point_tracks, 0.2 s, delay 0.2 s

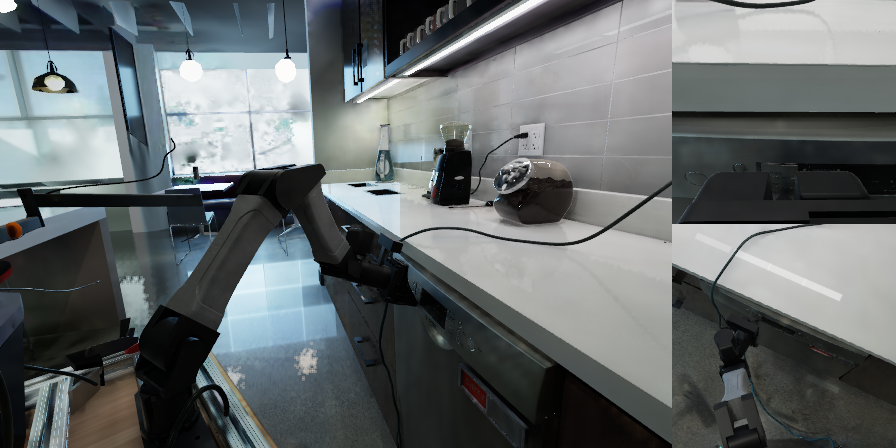R 189 196 829, 93 27 23, 19 18 -97, 0. Camera 257, -5 -98 -21
0: (368.3, 292.3, 0.801)
1: (411.0, 301.5, 0.839)
2: (414.2, 304.8, 0.819)

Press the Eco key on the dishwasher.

0: (371.7, 291.6, 0.805)
1: (413.8, 300.6, 0.843)
2: (417.2, 303.9, 0.824)
